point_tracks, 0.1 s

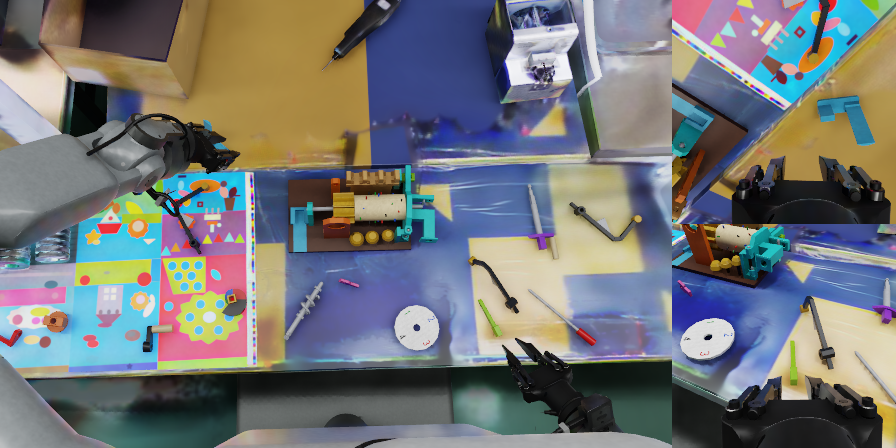R 321 222 1057, -31 -43 85, 90 -42 12, 28. L -198 -142 1079, 32 -13 94, -70 -70 14, 40. Camera 1135, 0 -26 -96
0: (553.8, 389.9, 0.954)
1: (500.9, 351.7, 1.054)
2: (523.8, 340.0, 1.059)
10: (193.9, 148.0, 0.966)
11: (218.7, 136.3, 1.083)
12: (240.4, 158.4, 1.074)

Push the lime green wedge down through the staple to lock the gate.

0: (554.2, 395.4, 0.958)
1: (501.8, 356.4, 1.057)
2: (525.2, 345.0, 1.063)
10: (189.4, 150.1, 0.972)
11: (214.5, 138.6, 1.088)
12: (236.3, 160.1, 1.080)
